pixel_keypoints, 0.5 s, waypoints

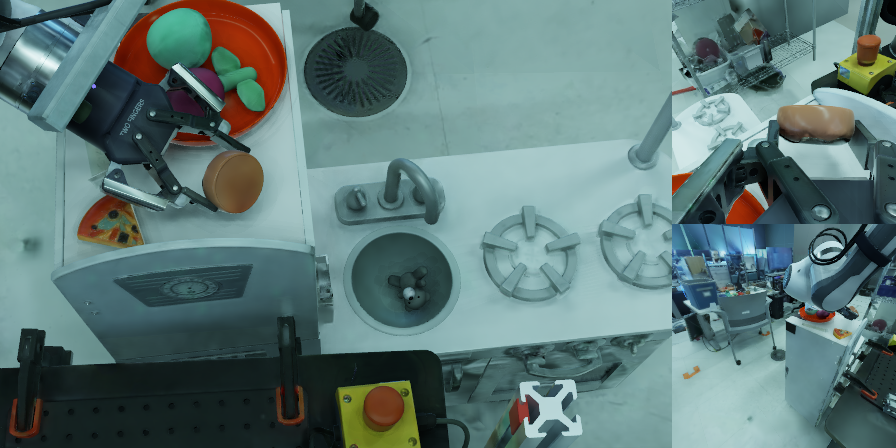R -106 -43 866, 82 51 27, -45 86 -25, 59. Camera 822, 0 -42 -91

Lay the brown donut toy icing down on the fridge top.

R280336502400411496381464507
